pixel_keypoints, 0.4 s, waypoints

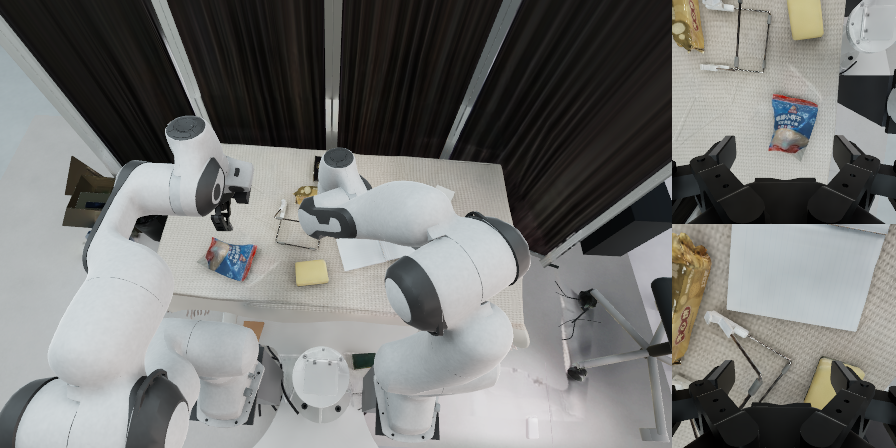R -16 -2 1182, -7 46 89, 40 83 -40, 85. L -265 -30 992, 1 43 90, -5 90 -43, 85. Camera 1190, 2 -45 -89

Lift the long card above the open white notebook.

R536431540519446532541481540
